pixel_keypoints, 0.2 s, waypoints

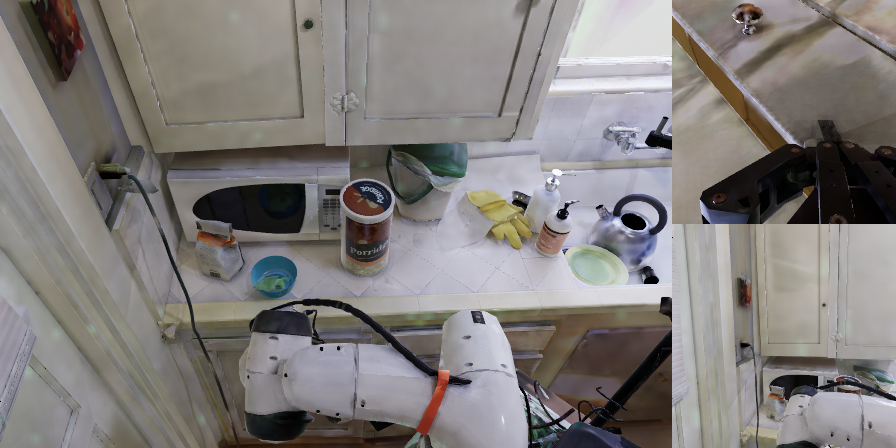R 202 412 1427, 63 -5 77, -63 55 55, 0. Camera 1077, 0 -68 -73

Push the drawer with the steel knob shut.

R550731510573710513570712509
